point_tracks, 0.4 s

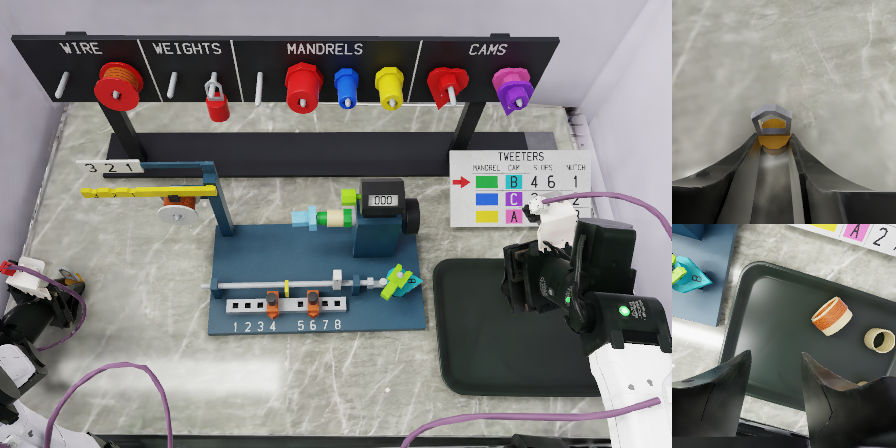R 283 87 819, -20 -20 96, 96 -25 15, 47. L -481 106 971, 22 -68 70, 97 24 -8, 27. Camera 951, 3 -46 -89
0: (569.6, 308.5, 0.704)
1: (501.0, 286.6, 0.814)
2: (540.4, 275.1, 0.824)
10: (30.2, 337.1, 0.887)
11: (83.2, 285.6, 0.969)
12: (59.2, 279.3, 0.973)

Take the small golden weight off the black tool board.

0: (569.6, 308.5, 0.704)
1: (501.3, 286.5, 0.814)
2: (540.0, 275.2, 0.824)
10: (31.2, 338.4, 0.888)
11: (77.5, 285.4, 0.972)
12: (67.3, 282.8, 0.974)
